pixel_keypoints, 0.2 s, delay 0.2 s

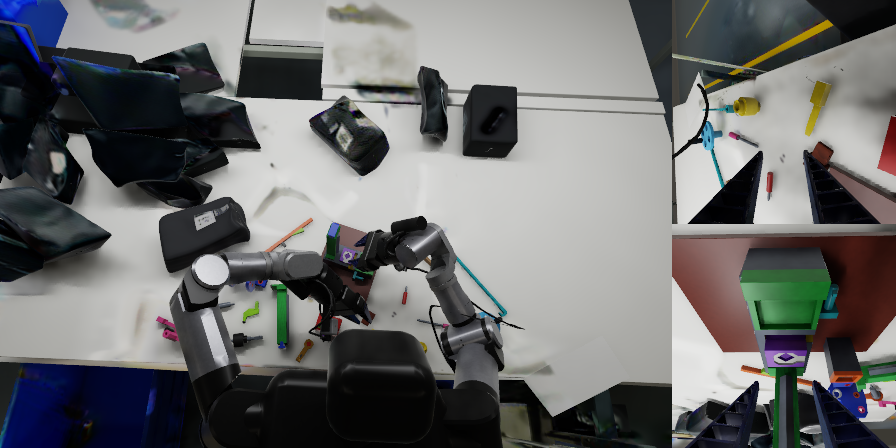R 54 89 1248, -48 16 86, -33 87 -35, 51. L 78 277 1182, 58 68 46, -74 19 65, 41. Camera 1298, 2 -38 -93

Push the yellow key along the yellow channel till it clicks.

R541538500521530499514558501 L522628482523658501540666514
